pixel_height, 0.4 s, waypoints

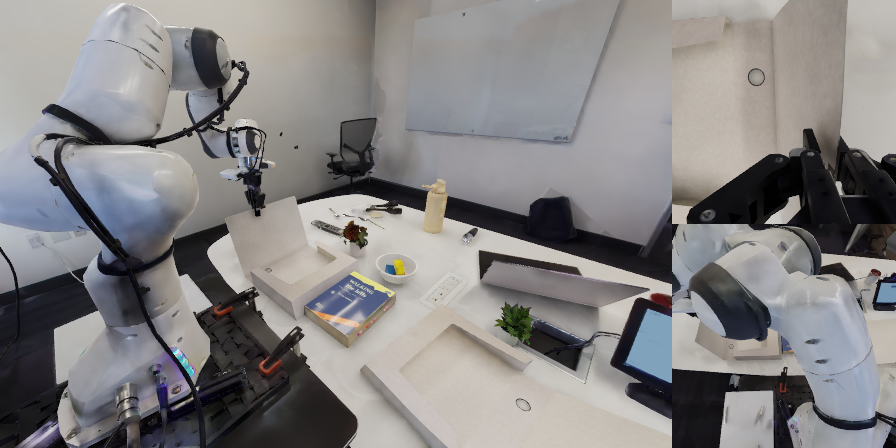R -326 428 985, 0 98 -19, -67 14 73, 14. Camera 644, -1 44 90, 100 2 0

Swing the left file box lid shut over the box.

R265216228513501520486
